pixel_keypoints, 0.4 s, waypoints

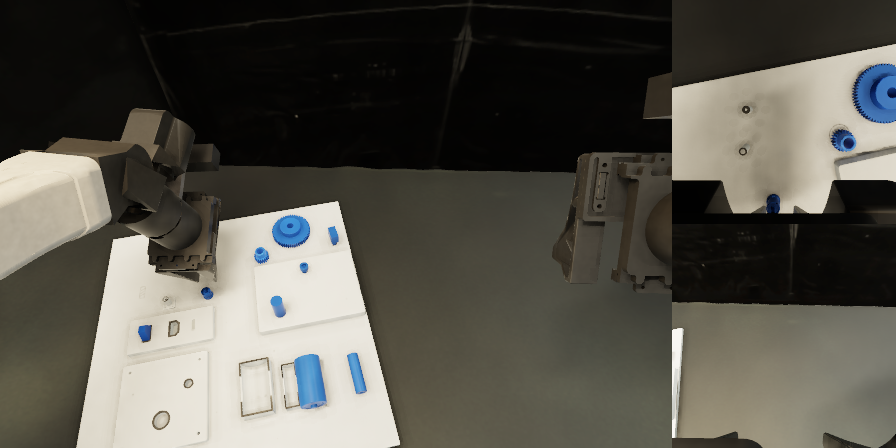R 249 29 369, 6 -18 98, 100 1 -5, 73. L -187 74 559, 7 31 95, 100 -2 -7, 24. Camera 539, -3 -60 -80

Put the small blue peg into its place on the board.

R868620500713545500815548500 L324559488380595487346594485
